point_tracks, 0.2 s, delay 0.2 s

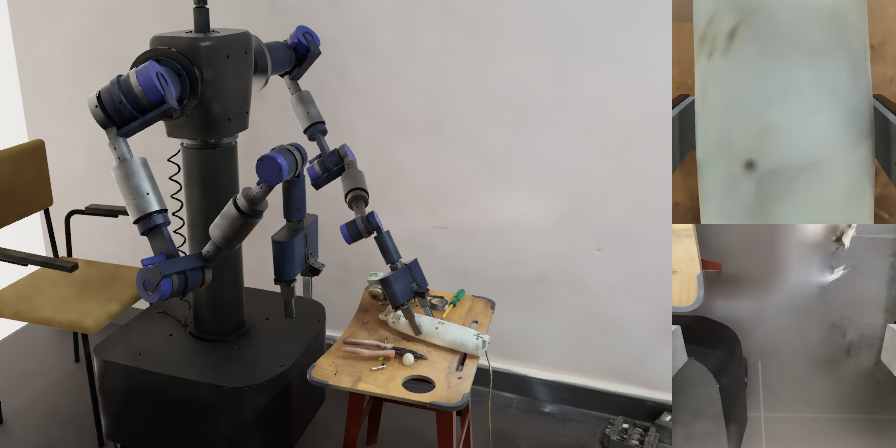R -77 162 1452, 2 94 35, -33 33 -88, 89. L 237 271 1879, 43 90 0, -58 27 -76, 70. Camera 937, 0 -94 -34
0: (296.5, 248.4, 1.410)
1: (308.5, 290.9, 1.500)
2: (288.5, 313.6, 1.404)
10: (405.2, 284.4, 1.879)
11: (416.0, 331.3, 1.845)
12: (432.2, 318.5, 1.913)

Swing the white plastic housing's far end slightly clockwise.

0: (295.9, 249.4, 1.410)
1: (307.9, 291.8, 1.500)
2: (287.9, 314.6, 1.404)
10: (412.8, 284.5, 1.884)
11: (420.1, 331.2, 1.850)
12: (438.6, 321.6, 1.901)
